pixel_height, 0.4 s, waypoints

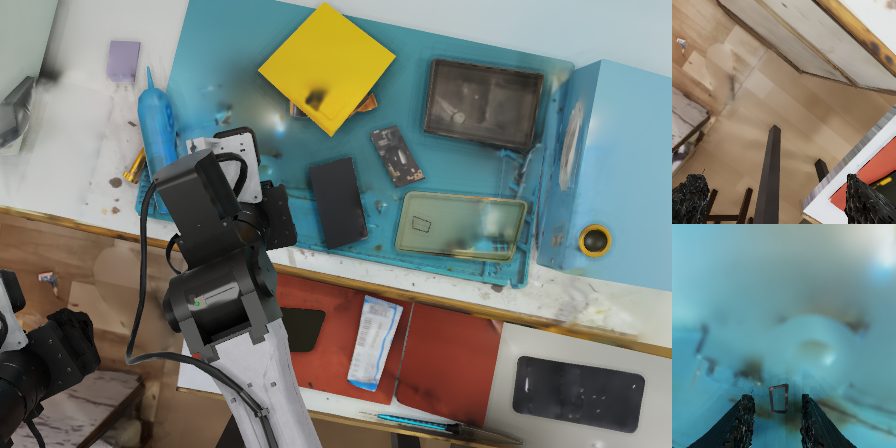R -133 767 -62, -5 97 25, 98 0 20, 26. L -332 685 -204, -7 99 14, 89 0 45, 68. Camera 831, -5 99 -12, 100 5 0

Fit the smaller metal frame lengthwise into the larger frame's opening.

R254198059499500499493 L056337146500500500501
